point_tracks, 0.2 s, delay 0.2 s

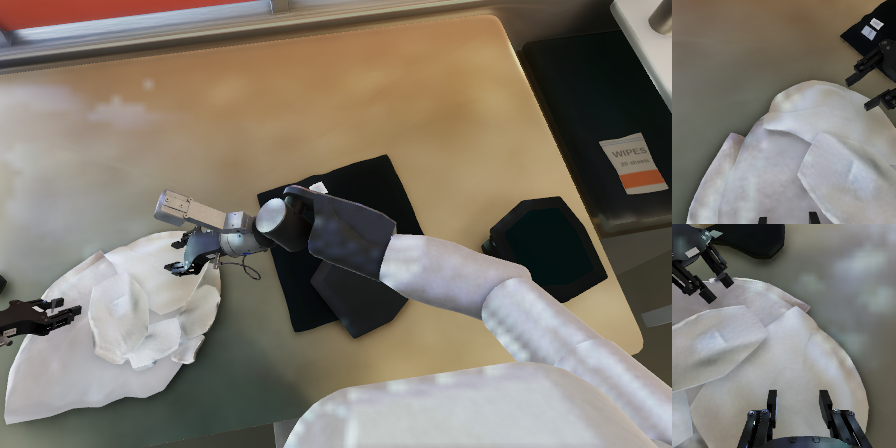R -297 59 799, -84 23 50, 8 -84 53, 38. L -477 146 752, 39 -10 92, 89 30 -35, 38. Camera 840, 0 -40 -92
0: (221.6, 242.2, 0.739)
1: (171.7, 269.9, 0.783)
2: (180.4, 242.3, 0.814)
10: (-14.2, 330.0, 0.643)
11: (74.9, 313.8, 0.742)
12: (52.6, 301.5, 0.763)

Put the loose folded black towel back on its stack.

0: (232.2, 236.2, 0.701)
1: (179.8, 266.4, 0.746)
2: (188.4, 237.2, 0.777)
10: (-45.0, 336.1, 0.595)
11: (55.0, 318.4, 0.694)
12: (31.8, 304.6, 0.715)
